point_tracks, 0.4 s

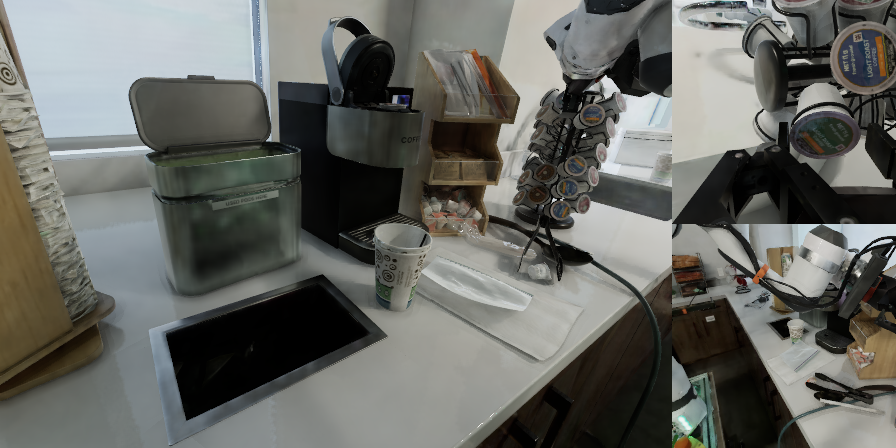R 532 -286 740, 43 8 90, -25 97 3, 60. Camera 340, 5 -91 -41
0: (582.4, 72.0, 0.633)
1: (574.1, 81.2, 0.739)
2: (564.5, 115.5, 0.742)

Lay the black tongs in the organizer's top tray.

0: (587.2, 60.9, 0.594)
1: (580.0, 75.6, 0.700)
2: (567.3, 110.5, 0.702)
